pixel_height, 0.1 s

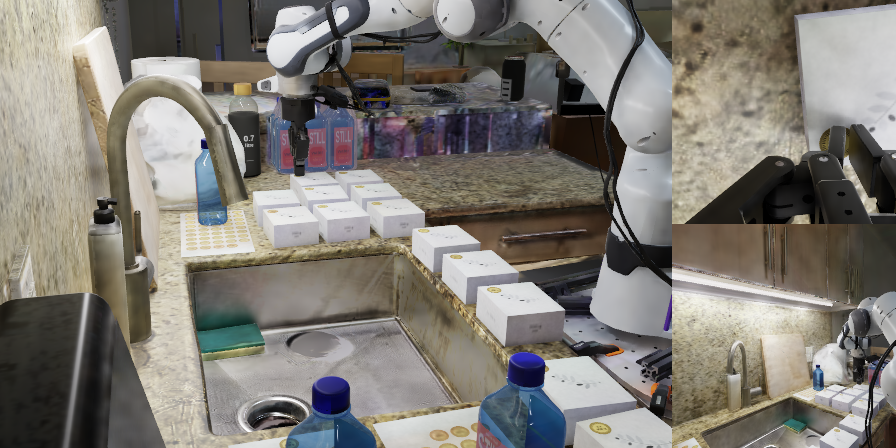R -81 399 1559, 1 100 -1, 21 -2 -98, 4. Camera 459, 0 32 95, 100 0 0

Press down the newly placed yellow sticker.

R299172055501500501501
